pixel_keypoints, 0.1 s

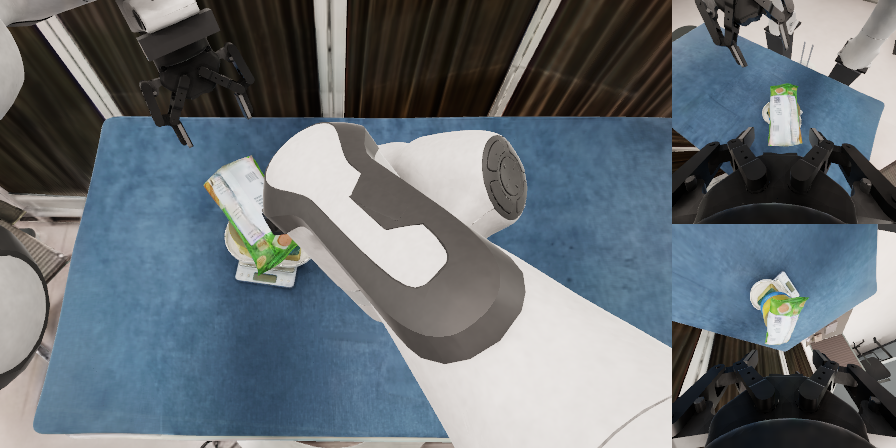R -55 -37 666, -58 0 81, -68 55 -49, 85. L -169 -138 718, 30 78 56, -85 48 -21, 85. Camera 848, 0 -39 -92

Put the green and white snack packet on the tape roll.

R511452501483430499430490502 L344236500348382499416332501
